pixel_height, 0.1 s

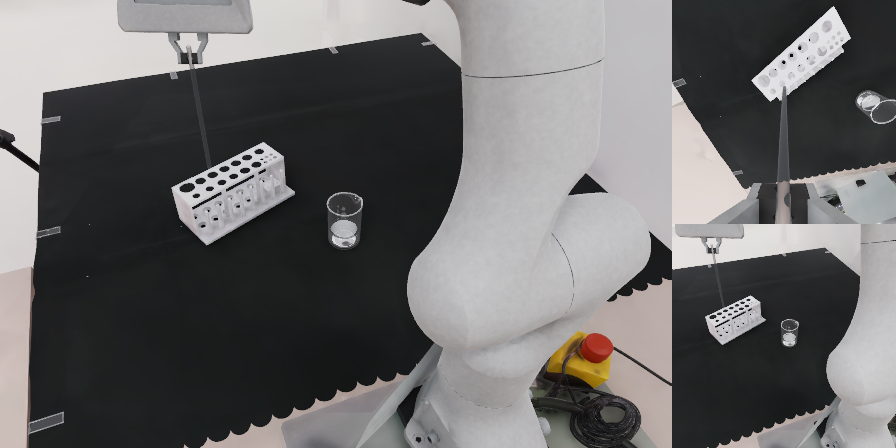R -225 379 752, 0 90 -43, 100 3 7, 7. Camera 742, 1 71 71, 100 -2 0

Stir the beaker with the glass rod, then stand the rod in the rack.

R165065346497506504493
